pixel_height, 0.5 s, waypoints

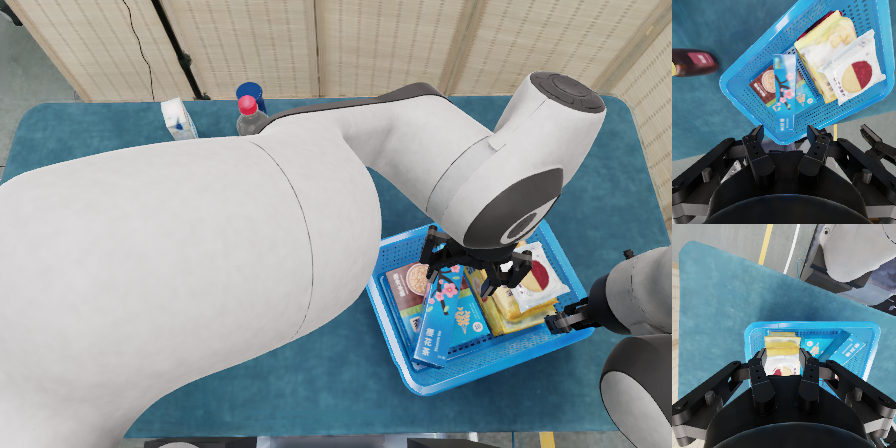R 340 649 124, -2 100 6, -95 0 -31, 51. L 177 632 171, -8 96 -27, 96 0 -28, 68. Camera 851, 0 92 38, 100 0 0

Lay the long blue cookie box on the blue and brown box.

done
